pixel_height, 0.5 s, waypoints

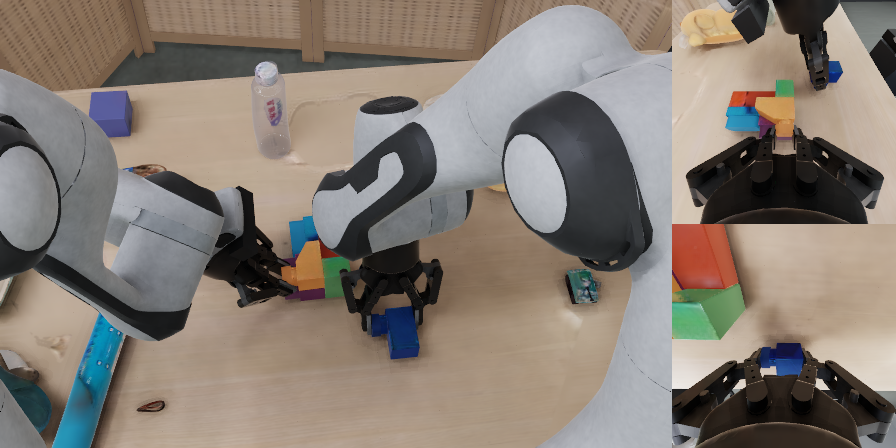R 77 1046 511, 5 91 -40, 99 0 12, 55. L -76 1029 570, 64 76 8, 12 1 -99, 23. Camera 1078, 0 84 54, 100 0 0

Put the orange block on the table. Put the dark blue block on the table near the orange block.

R390322022501501500522 L282277049500500500477
